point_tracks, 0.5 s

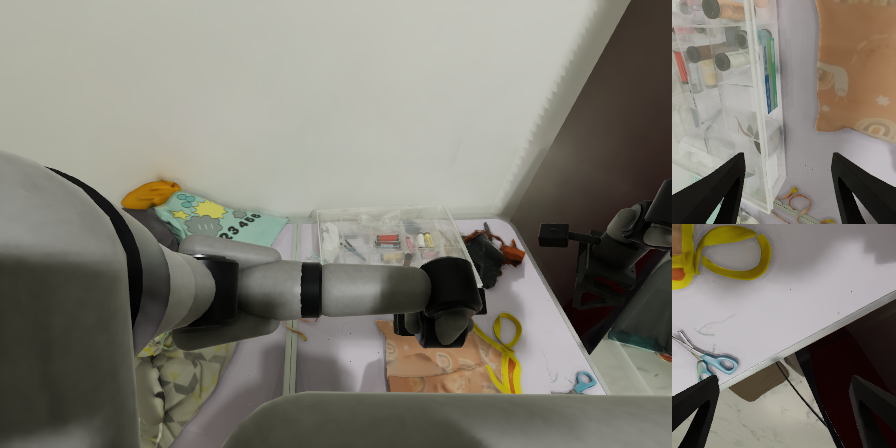R 449 114 606, -1 70 72, 50 -61 61, 83. L 127 145 612, -3 24 97, 1 97 -24, 55. Base. Camera 656, 1 -70 -72
0: (623.4, 243.5, 0.520)
1: (580.1, 308.2, 0.575)
2: (583.2, 267.0, 0.638)
10: (422.9, 301.6, 0.496)
11: (405.9, 323.8, 0.603)
12: (403.4, 282.1, 0.621)
base: (0.000, 0.000, 0.000)

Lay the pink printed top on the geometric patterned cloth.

0: (621.3, 245.1, 0.523)
1: (578.3, 309.7, 0.577)
2: (581.5, 268.1, 0.641)
10: (442.0, 314.6, 0.475)
11: (423.3, 351.7, 0.565)
12: (419.7, 307.2, 0.599)
